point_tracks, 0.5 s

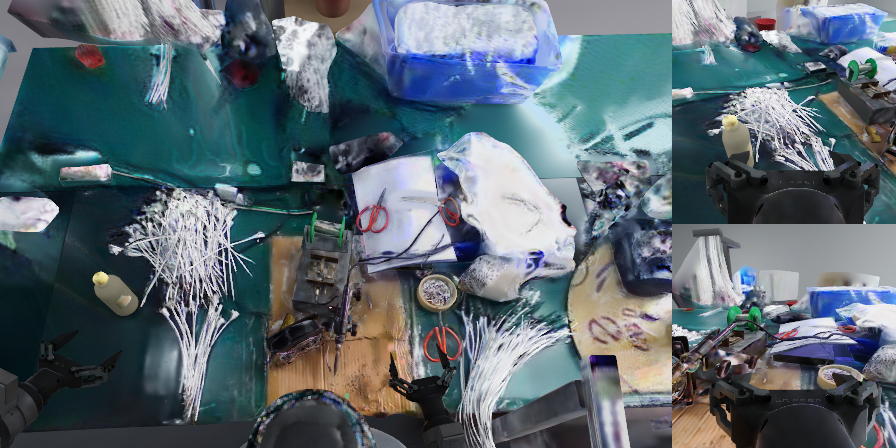R 172 276 1166, -19 -72 67, 98 -16 11, 103. L -472 234 1046, 32 -36 88, 92 34 -19, 103. Camera 1273, 0 -46 -89
0: (429.8, 398.2, 1.087)
1: (386.3, 352.8, 1.160)
2: (439.5, 342.4, 1.173)
10: (53.1, 377.6, 0.941)
11: (126.5, 352.6, 1.034)
12: (75.3, 328.9, 1.058)

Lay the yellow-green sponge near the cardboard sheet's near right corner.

0: (437.2, 393.2, 1.069)
1: (397.1, 341.0, 1.132)
2: (452.7, 334.9, 1.140)
10: (112.1, 343.4, 1.026)
11: (176.6, 348.8, 1.101)
12: (152.6, 309.7, 1.142)
